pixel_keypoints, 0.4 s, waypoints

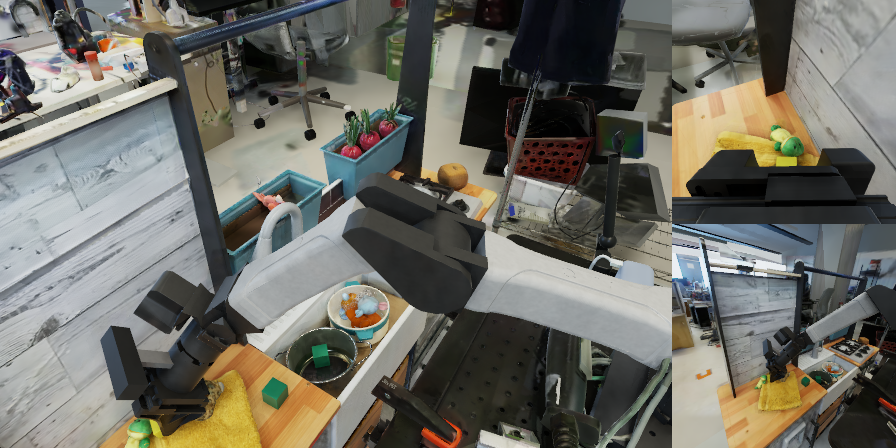R -241 282 663, -62 76 19, -52 -58 63, 26. Camera 777, 0 -79 -61

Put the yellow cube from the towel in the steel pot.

R374680465326780478323763454
